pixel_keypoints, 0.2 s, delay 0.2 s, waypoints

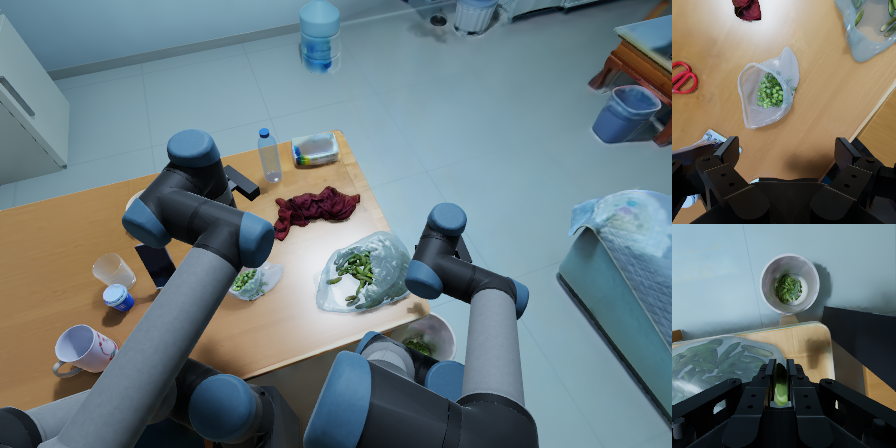R 230 145 1007, 0 54 84, 17 83 -54, 11. L -239 38 846, -2 56 83, 77 54 -35, 85. Camera 1027, 0 -55 -84

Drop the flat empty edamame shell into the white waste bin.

R650550499634574499637589499 L382478500
